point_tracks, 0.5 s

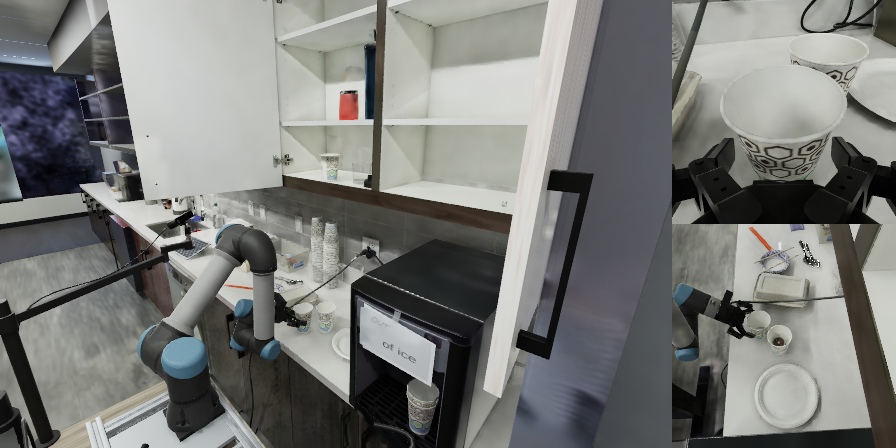R -159 425 1426, 75 32 58, 52 26 -82, 85. Camera 890, 0 -96 -29
0: (277.9, 314.3, 1.357)
1: (295.9, 312.7, 1.469)
2: (305.9, 324.3, 1.383)

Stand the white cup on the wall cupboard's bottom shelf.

0: (279.6, 314.4, 1.361)
1: (297.8, 313.2, 1.469)
2: (307.0, 323.9, 1.391)
